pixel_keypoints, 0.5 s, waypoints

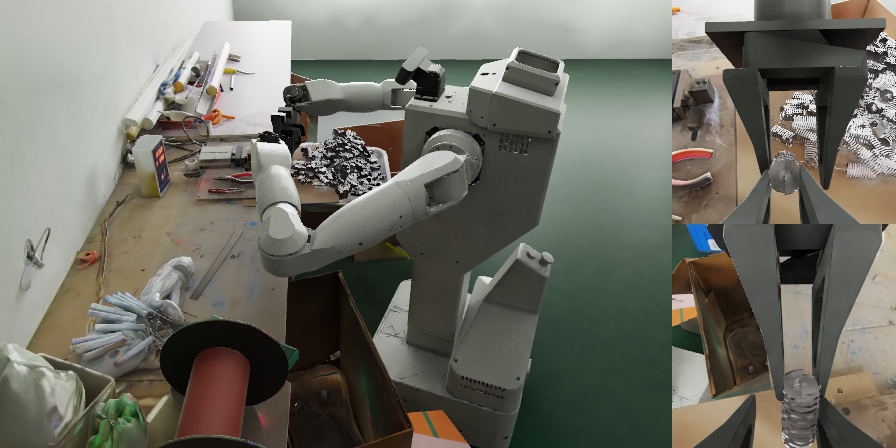R -159 -228 1867, -9 90 -43, -99 -6 10, 36. L -169 -233 1844, 10 -8 99, 99 8 -9, 17. Camera 1021, 0 -83 -56

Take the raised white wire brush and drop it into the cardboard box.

R456337513461384514440382514 L439388496452391497443390496
